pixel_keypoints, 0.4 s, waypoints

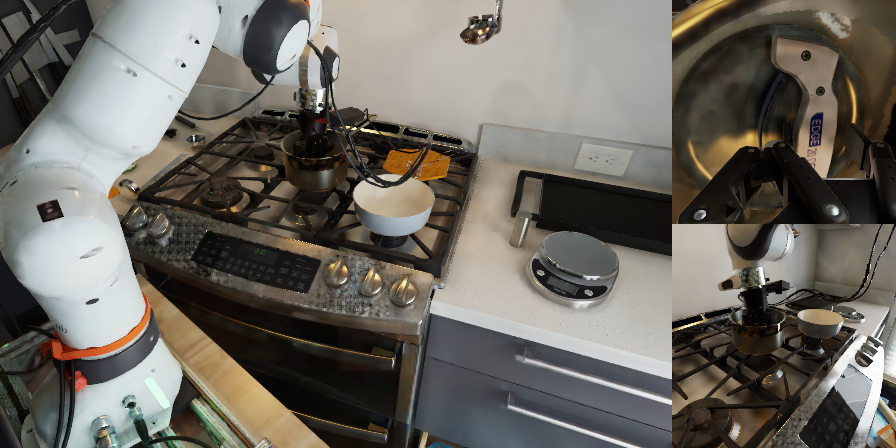R -68 -123 1124, -10 92 39, -43 31 -85, 49. Camera 640, -2 -80 -60

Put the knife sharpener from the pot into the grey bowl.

R477358497476425483471429513
